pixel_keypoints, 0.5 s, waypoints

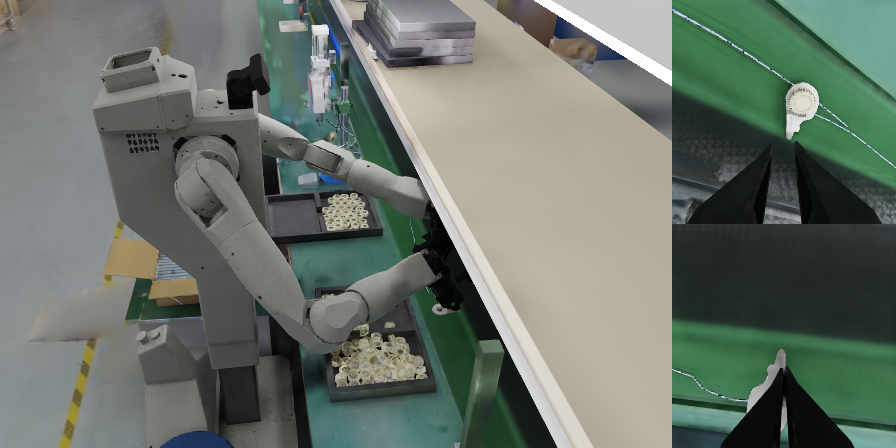R 361 253 1814, 47 65 60, 25 55 -80, 3. L 349 122 2038, 6 80 60, -61 -45 65, 25. Camera 1299, 0 -83 -56

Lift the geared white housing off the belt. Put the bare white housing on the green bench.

R604591501617623499619627503 L601516502594552504606563501
